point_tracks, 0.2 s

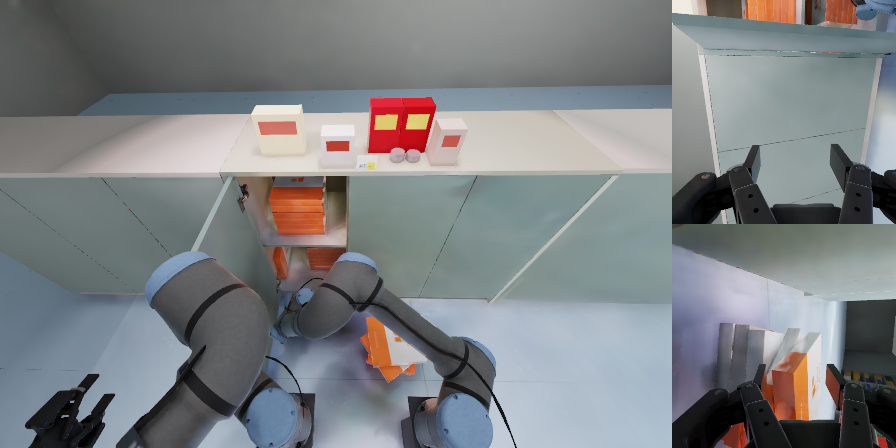R 79 405 1197, 93 20 30, 36 -60 -71, 57. L -489 340 526, -2 -47 88, 3 88 47, 65. Camera 876, -3 -67 -75
0: (328.8, 307.0, 1.161)
1: (349.4, 312.4, 1.225)
2: (356.1, 306.6, 1.170)
10: (42.2, 463.0, 0.420)
11: (109.7, 398.9, 0.546)
12: (90.2, 375.4, 0.506)

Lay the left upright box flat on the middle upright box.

0: (327.1, 306.0, 1.107)
1: (342.1, 307.7, 1.206)
2: (352.5, 301.5, 1.161)
10: (42.4, 462.8, 0.420)
11: (109.8, 398.8, 0.546)
12: (90.3, 375.3, 0.506)
